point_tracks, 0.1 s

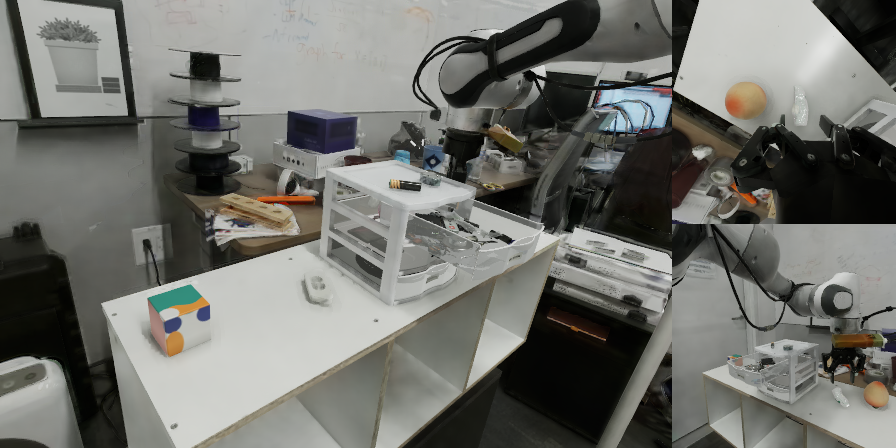R 250 -40 871, -8 91 40, -23 38 -90, 64. Camera 365, 9 -91 -40
0: (461.0, 152.0, 0.823)
1: (449.3, 199.8, 0.908)
2: (450.4, 212.6, 0.833)

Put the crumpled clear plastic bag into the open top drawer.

0: (459.4, 161.4, 0.828)
1: (447.3, 207.9, 0.914)
2: (449.5, 221.6, 0.838)
